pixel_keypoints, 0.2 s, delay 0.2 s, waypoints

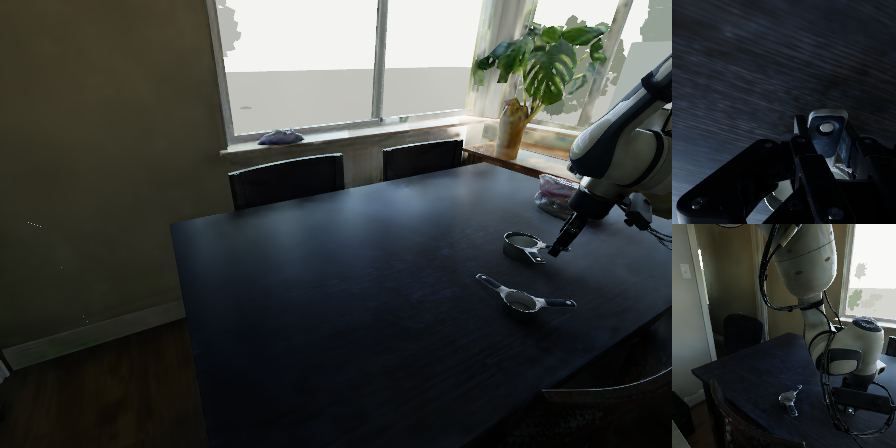R 538 61 817, -18 79 58, -66 34 -67, 26. Camera 475, 0 -89 -46

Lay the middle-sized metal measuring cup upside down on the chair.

R762442440730507435728511455
